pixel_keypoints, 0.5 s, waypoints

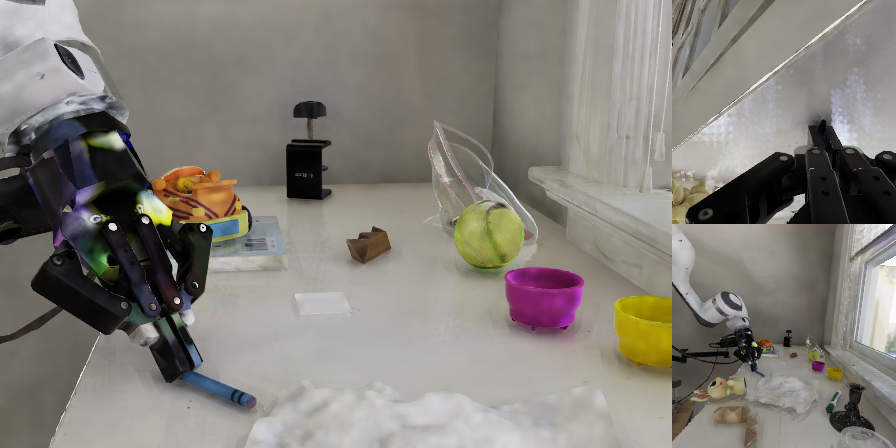R -100 84 534, 47 85 -24, 67 -17 72, 6. Camera 220, 0 -97 -23

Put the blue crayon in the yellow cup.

R296382489358631501383621493
